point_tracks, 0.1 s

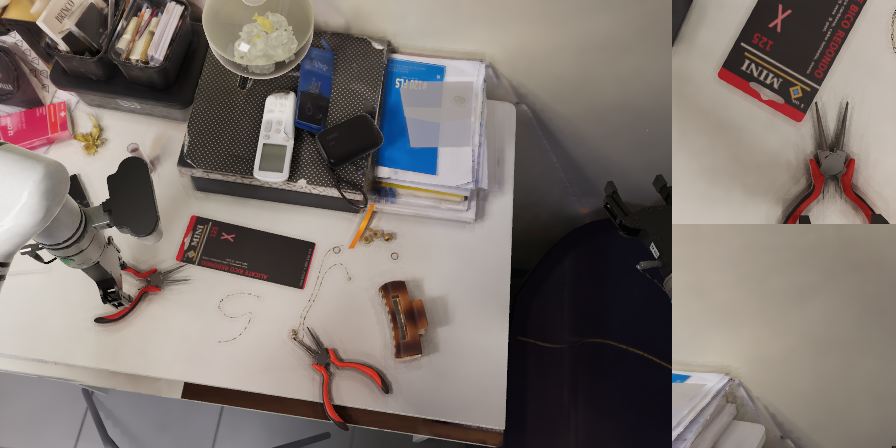R 396 -46 841, -14 -77 62, 99 -13 6, 62. L -298 79 884, -1 37 93, 27 90 -35, 46. Camera 889, 0 -37 -93
0: (680.0, 263.0, 0.766)
1: (606.6, 193.2, 0.838)
2: (666.5, 185.0, 0.843)
10: (90.0, 253.2, 0.772)
11: (124.2, 303.7, 0.872)
12: (116.9, 259.7, 0.895)

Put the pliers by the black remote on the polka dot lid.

10: (96.2, 252.9, 0.778)
11: (132.2, 302.3, 0.878)
12: (124.7, 258.4, 0.901)
